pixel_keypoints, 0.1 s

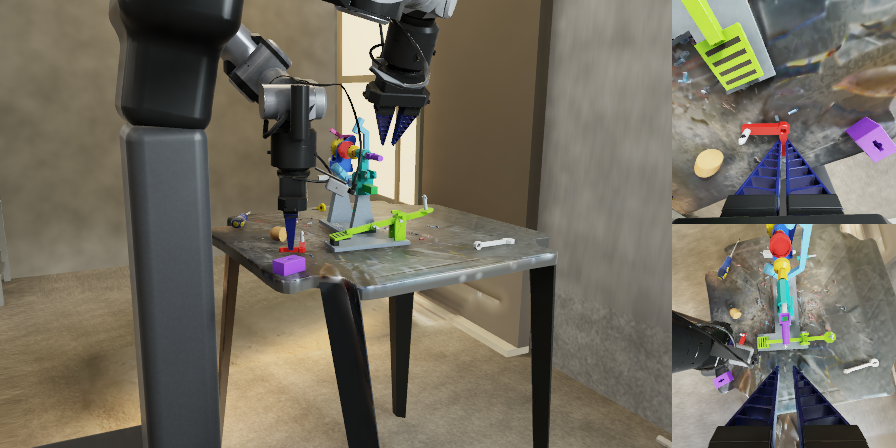R 102 -163 1189, -19 76 62, 95 -3 32, 20. L -87 42 1214, 2 98 22, 2 22 -98, 8. Camera 325, 0 -98 -22

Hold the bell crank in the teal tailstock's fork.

R567290504542373503559375499 L453417498456509499457506493
